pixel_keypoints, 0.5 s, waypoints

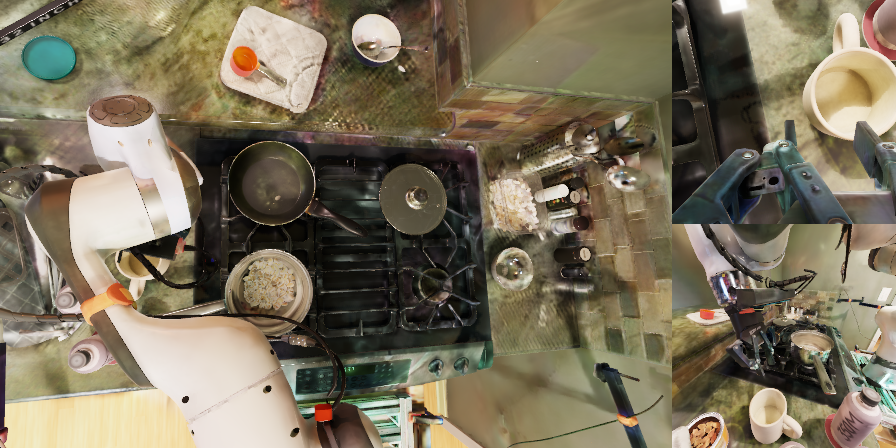R -355 35 713, -28 52 81, -96 -21 -20, 46. Camera 929, 23 -13 -96

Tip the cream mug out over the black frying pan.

R316493554342544547306535546
